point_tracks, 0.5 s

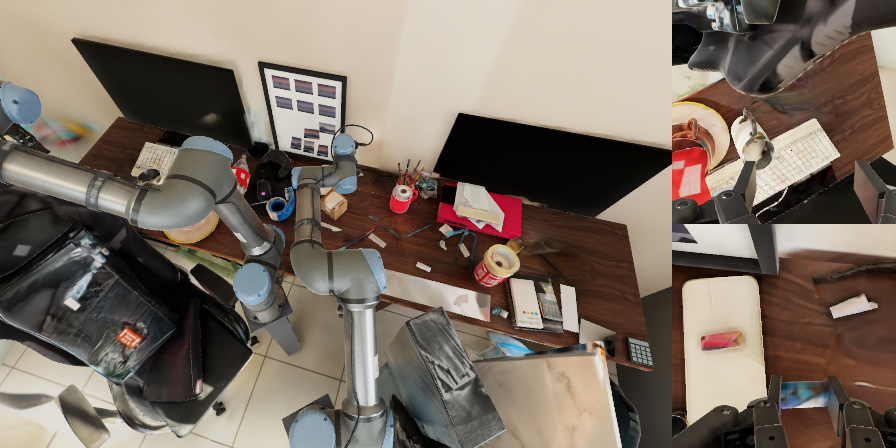R 38 -206 1409, 4 21 98, 99 14 -7, 33. L -823 -219 897, -21 22 95, -75 -66 -1, 67. Camera 1194, 0 -50 -86
0: (344.4, 165.3, 1.292)
1: (338.6, 175.2, 1.411)
2: (350.9, 176.8, 1.407)
10: (1.9, 121.3, 0.782)
11: (23.5, 133.5, 0.897)
12: (47.5, 154.5, 0.897)

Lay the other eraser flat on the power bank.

0: (327.2, 166.8, 1.321)
1: (325.6, 176.3, 1.439)
2: (330.2, 176.3, 1.439)
10: (2.0, 121.2, 0.783)
11: (23.8, 133.5, 0.897)
12: (47.6, 154.4, 0.897)
